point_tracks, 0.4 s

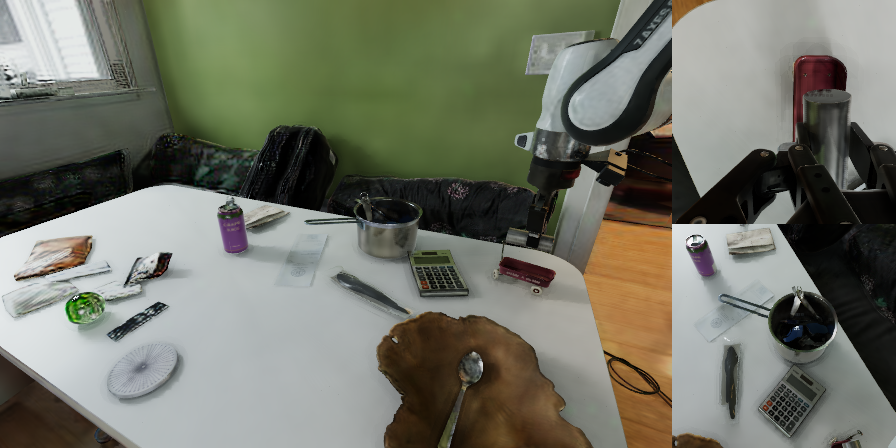R 401 29 662, 3 90 43, -65 35 -68, 33. Camera 441, -4 -90 -43
0: (549.9, 181.2, 0.610)
1: (538.2, 233.4, 0.680)
2: (531.9, 243.4, 0.644)

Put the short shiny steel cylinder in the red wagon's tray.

0: (546.7, 197.6, 0.622)
1: (534.0, 250.6, 0.680)
2: (531.1, 254.4, 0.667)
